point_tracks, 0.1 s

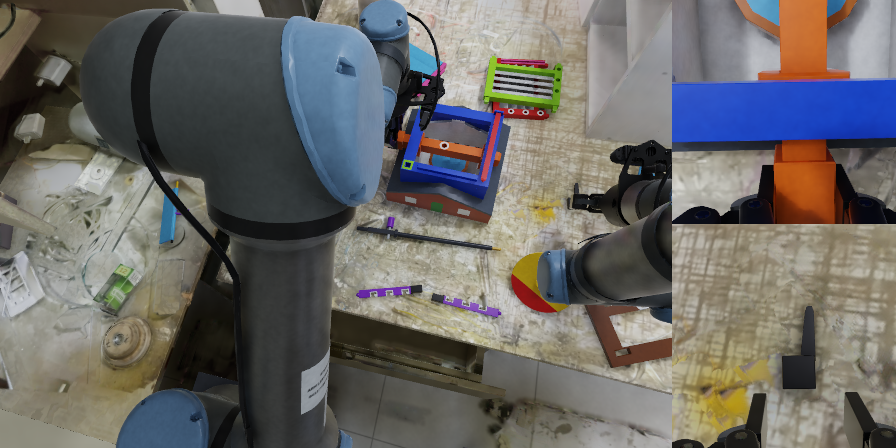R 490 -38 850, 8 -6 100, 99 10 -7, 41. L 126 -185 945, 18 40 90, -32 89 -34, 29. Camera 885, -13 -40 -91
0: (625.6, 205.0, 0.730)
1: (573.3, 202.6, 0.852)
2: (606.2, 205.6, 0.847)
10: (390.9, 101.4, 0.837)
11: (391.5, 147.4, 0.936)
12: (397.8, 128.7, 0.953)

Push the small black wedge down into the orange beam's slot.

0: (625.5, 205.2, 0.730)
1: (573.4, 202.7, 0.852)
2: (606.0, 205.8, 0.848)
10: (392.5, 101.4, 0.837)
11: (394.9, 141.9, 0.941)
12: (397.4, 134.2, 0.948)
